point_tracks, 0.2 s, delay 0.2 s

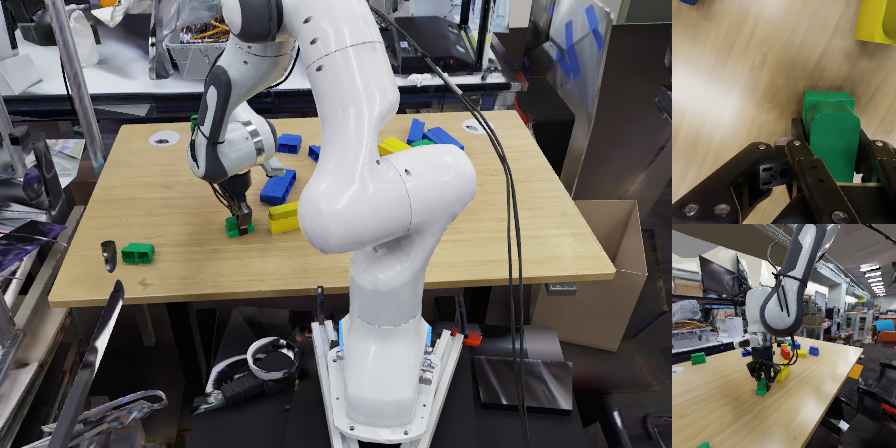R -226 4 1463, 1 79 62, 44 55 -71, 31. Camera 917, -1 -79 -61
0: (234.8, 183.9, 1.389)
1: (236.8, 220.0, 1.481)
2: (244.0, 232.0, 1.445)

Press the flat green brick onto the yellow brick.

0: (248.9, 149.2, 1.338)
1: (252.4, 192.4, 1.419)
2: (255.3, 197.1, 1.404)
